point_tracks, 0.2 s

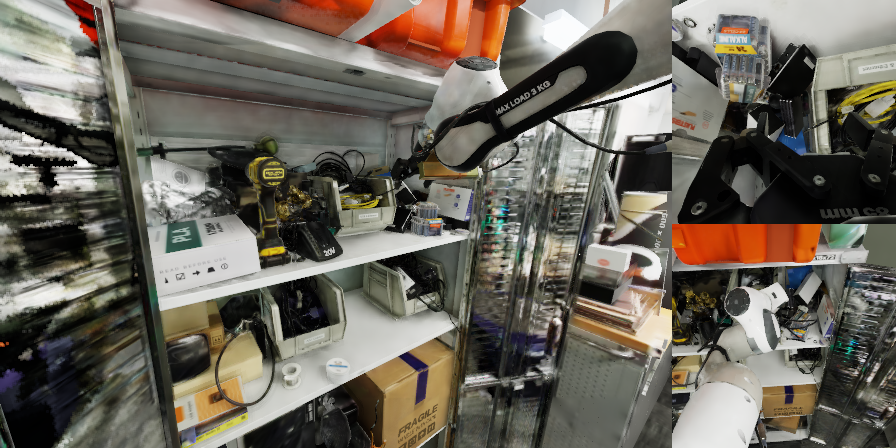R 213 -107 752, -10 52 85, -99 6 -15, 82. Camera 529, 1 -98 -22
0: (427.6, 155.2, 0.650)
1: (427.7, 185.8, 0.760)
2: (393.7, 187.1, 0.744)

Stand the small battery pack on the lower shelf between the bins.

0: (433.5, 155.0, 0.667)
1: (437.8, 187.3, 0.767)
2: (403.0, 188.4, 0.763)
